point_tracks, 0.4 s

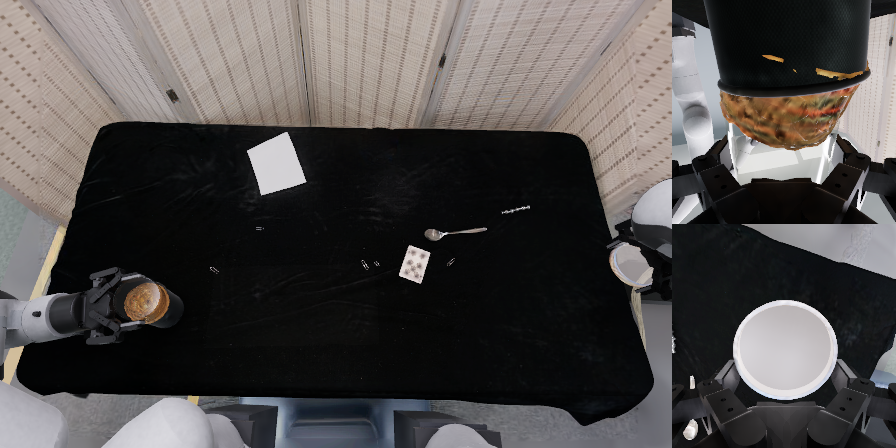R 547 81 677, 1 41 91, 28 87 -40, 82. L -385 148 706, 98 -20 -5, -18 -93 33, 80. Camera 861, -1 -41 -91
0: (683.1, 243.6, 0.568)
1: (611.8, 242.7, 0.697)
2: (644.5, 292.7, 0.657)
10: (81.3, 311.4, 0.712)
11: (139.4, 274.7, 0.723)
12: (139.1, 325.9, 0.689)

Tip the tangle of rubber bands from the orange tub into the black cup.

0: (683.2, 243.5, 0.568)
1: (618.0, 251.8, 0.689)
2: (637.9, 282.3, 0.664)
10: (83.5, 309.9, 0.721)
11: (140.1, 281.8, 0.726)
12: (139.7, 311.7, 0.703)
